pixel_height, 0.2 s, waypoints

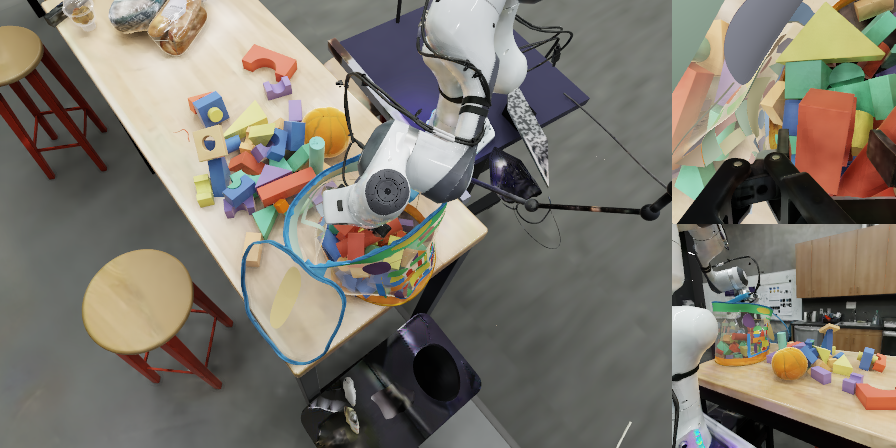R 46 930 501, -9 92 38, 74 32 -59, 56. Camera 1073, 0 89 46, 100 0 0

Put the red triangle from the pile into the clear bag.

R356216144497500500501
